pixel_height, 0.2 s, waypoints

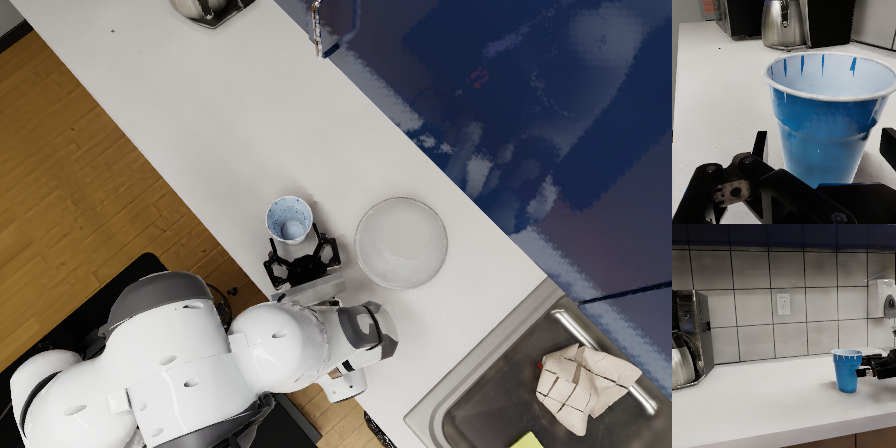R -97 1106 248, -34 17 93, 94 0 34, 87. Camera 1174, -1 97 23, 100 1 0

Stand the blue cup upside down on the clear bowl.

R290224062500500501499
